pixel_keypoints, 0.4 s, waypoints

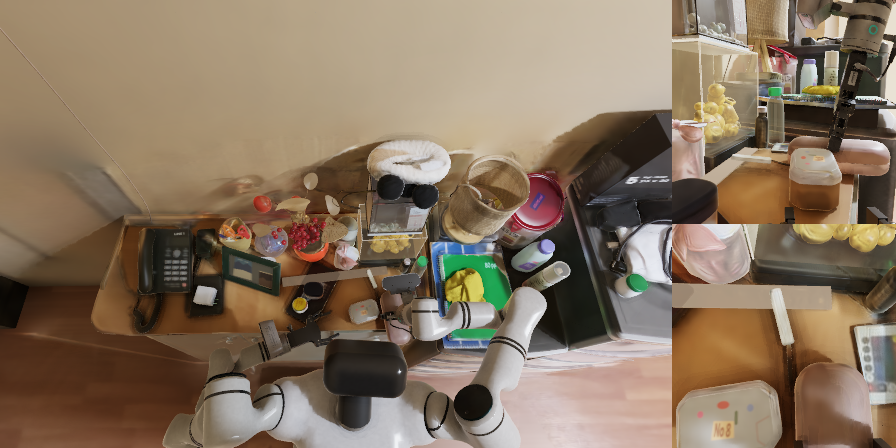R 182 272 1126, -4 23 97, 99 -15 8, 61. L -19 307 1131, 91 -27 32, 39 84 -39, 64. Camera 1190, 0 -42 -91

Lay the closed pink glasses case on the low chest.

R568635499546637499575630499 L457672499499668502490634499
